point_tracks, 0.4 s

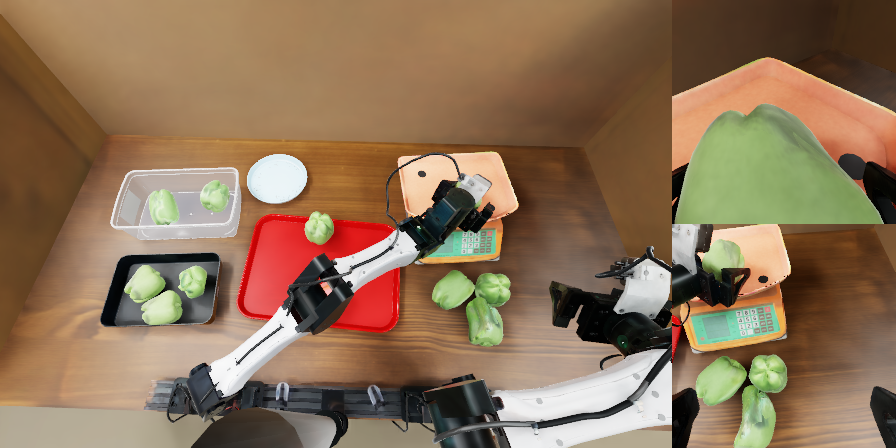R 415 113 545, 9 -36 93, 99 11 -5, 95. L 337 -71 828, 65 -47 59, 73 60 -33, 90. Camera 845, 0 -48 -88
0: (642.9, 342.4, 0.433)
1: (551.0, 287.9, 0.548)
2: (623.0, 296.5, 0.542)
10: (448.6, 217.6, 0.757)
11: (489.5, 208.4, 0.810)
12: (451.8, 183.4, 0.846)

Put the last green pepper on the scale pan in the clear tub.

0: (642.8, 342.4, 0.434)
1: (550.6, 287.9, 0.548)
2: (623.1, 296.3, 0.542)
10: (448.6, 217.0, 0.754)
11: (486.2, 205.1, 0.810)
12: (455.1, 184.5, 0.839)
